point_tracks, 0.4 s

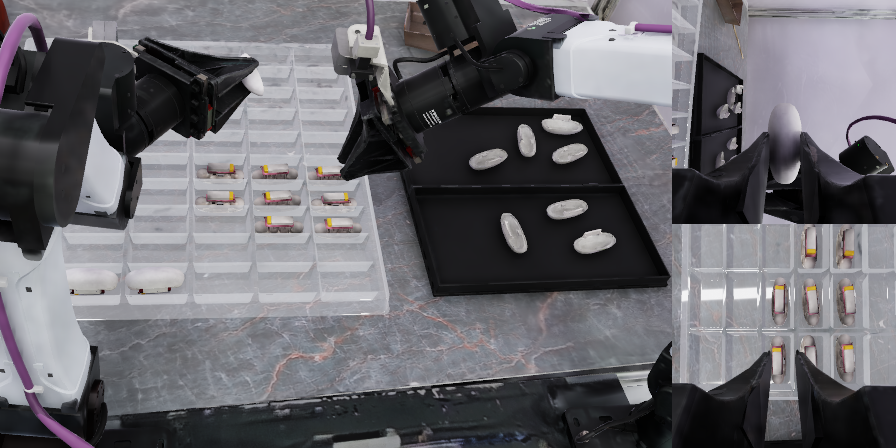R 13 -70 821, -87 36 33, -11 -80 58, 20. L -103 -165 811, 51 -59 62, 17 -64 -75, 22. Camera 713, 16 -62 -77
0: (447.1, 116.7, 0.782)
1: (349.7, 174.5, 0.810)
2: (345.4, 147.2, 0.833)
10: (171.2, 129.5, 0.736)
11: (243.4, 57.8, 0.795)
12: (240.6, 88.5, 0.826)

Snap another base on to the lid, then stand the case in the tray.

0: (426.7, 128.2, 0.789)
1: (345.1, 195.8, 0.838)
2: (341.4, 169.8, 0.860)
10: (170.7, 126.8, 0.734)
11: (241.6, 62.2, 0.801)
12: (240.5, 76.8, 0.816)
